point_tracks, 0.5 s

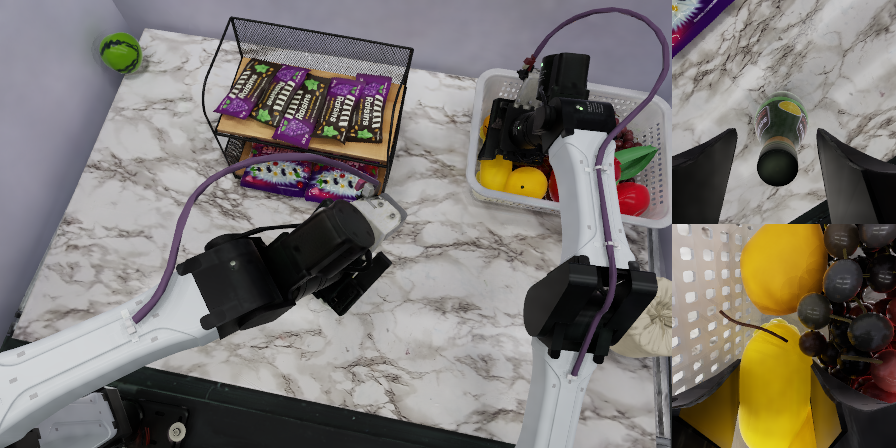R 304 -132 813, -7 -13 99, 99 13 9, 50. L 7 59 626, 45 -12 88, 67 70 -25, 66. Camera 779, -1 -33 -94
0: (529.8, 151.9, 0.695)
1: (479.2, 151.4, 0.810)
2: (514.7, 156.5, 0.816)
10: (296.7, 285.2, 0.520)
11: (361.1, 286.3, 0.615)
12: (321.2, 243.6, 0.636)

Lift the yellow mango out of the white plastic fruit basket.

0: (542.5, 141.9, 0.644)
1: (494.0, 128.7, 0.753)
2: (520.8, 132.0, 0.759)
10: (249.8, 302.5, 0.450)
11: (332.8, 276.7, 0.545)
12: (278.9, 226.4, 0.551)
